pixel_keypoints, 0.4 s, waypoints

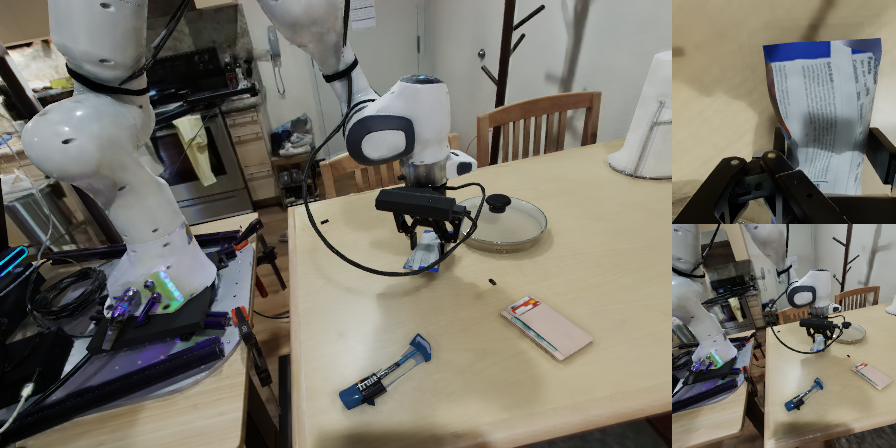R 199 53 705, 19 82 54, -83 -16 54, 61. Camera 494, -16 -83 -54

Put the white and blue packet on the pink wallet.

R585461492595537508576531477
